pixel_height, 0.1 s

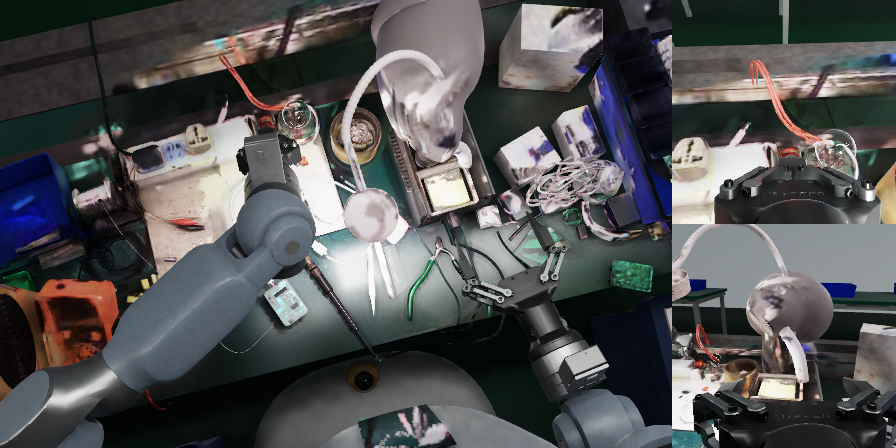R 211 946 182, -36 23 90, 93 -2 38, 103. L -110 1057 360, -12 72 68, 98 0 18, 0. Camera 1108, 0 98 19, 100 0 0

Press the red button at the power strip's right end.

L267130044500500500500
